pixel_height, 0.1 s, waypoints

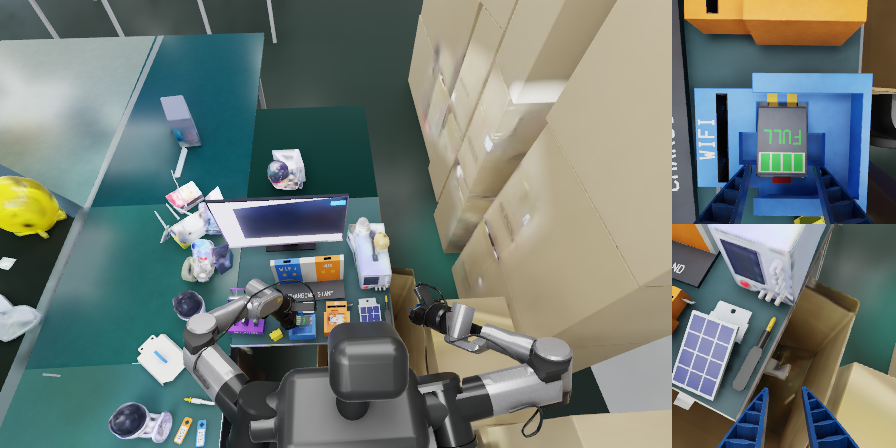R 290 1278 471, -27 82 51, 88 0 47, 26. L -160 1386 465, 31 95 3, 7 1 -100, 47. Camera 1450, 0 83 55, 100 0 0

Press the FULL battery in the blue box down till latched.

R415309172500500500499 L297319069497503517473
